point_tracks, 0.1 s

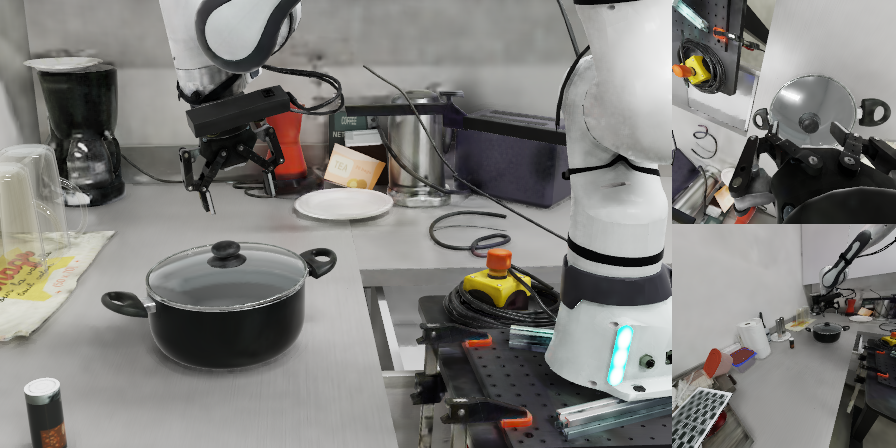R -136 -28 1151, 17 90 40, -91 30 -28, 88. Camera 577, 0 -95 -32
0: (223.3, 126.7, 1.103)
1: (276.9, 194.0, 1.167)
2: (206.9, 216.0, 1.136)

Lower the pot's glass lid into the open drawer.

0: (206.8, 126.5, 1.109)
1: (260.1, 192.0, 1.178)
2: (189.6, 212.2, 1.153)
